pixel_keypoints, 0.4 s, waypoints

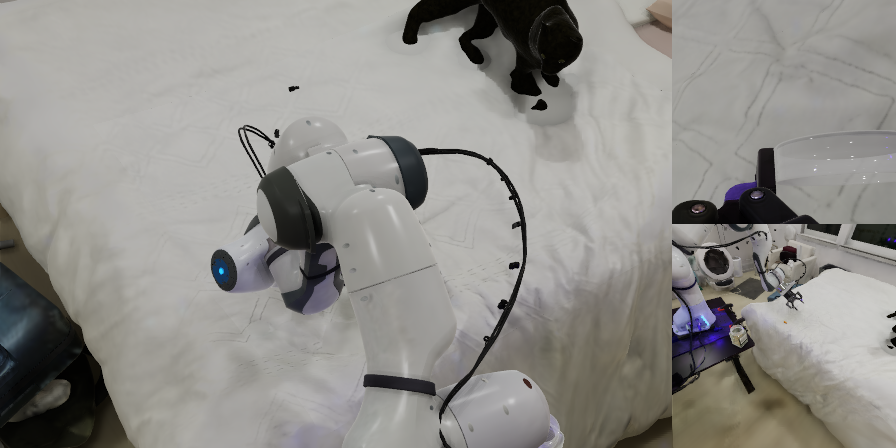R 28 45 1949, 61 -9 79, 36 91 -18, 67. Camera 1454, 0 -74 -68

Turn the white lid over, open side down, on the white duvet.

R484564503516530502532556501
